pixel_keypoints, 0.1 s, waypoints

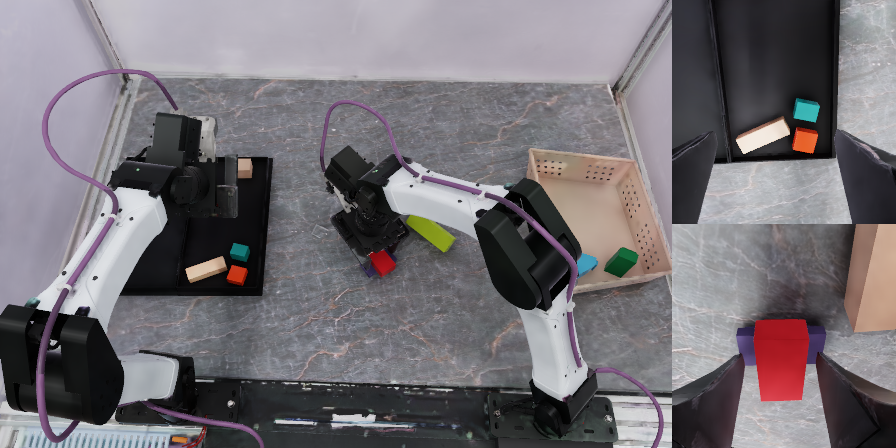R 75 56 1028, -6 35 93, 83 -50 24, 53. L -219 -32 938, 4 -8 100, 100 3 -4, 83. Camera 955, -1 -50 -87

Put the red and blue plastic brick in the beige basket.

R549512500536549506544541494 L350476499403473500341470499
